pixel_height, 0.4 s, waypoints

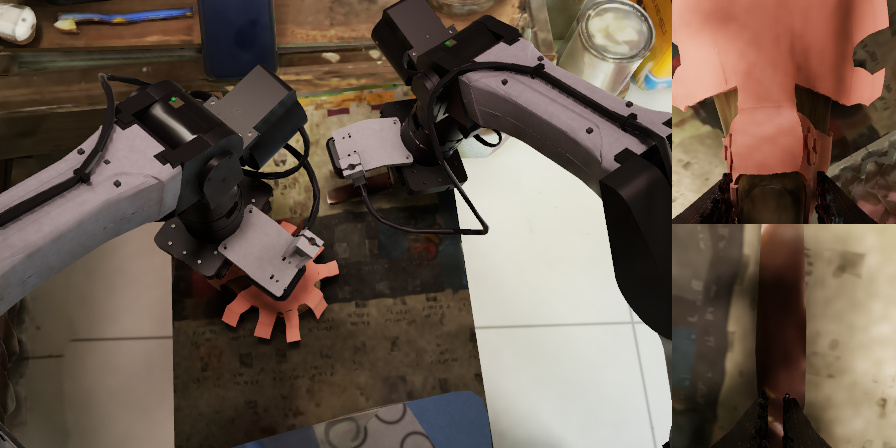R 52 846 331, -25 96 -8, -28 1 96, 9. L -130 776 236, -3 100 -2, -54 -3 -84, 39. Camera 860, -2 95 31, 100 2 0

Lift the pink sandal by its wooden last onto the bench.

R392186009500498501491 L227243087501500498461
